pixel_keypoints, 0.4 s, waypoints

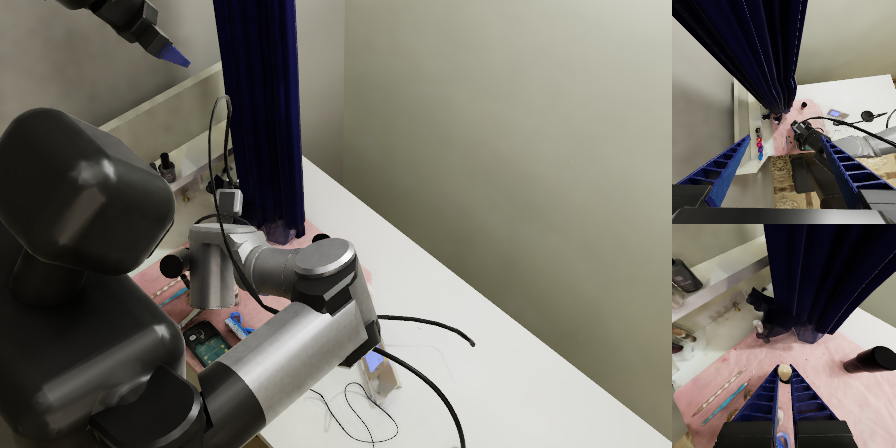R -173 36 1422, 2 -15 99, 100 2 -2, 16. L -235 -253 1080, 47 25 84, 59 63 -51, 103. Camera 1208, 0 -64 -77

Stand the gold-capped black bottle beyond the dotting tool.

R389529520386513517397511518
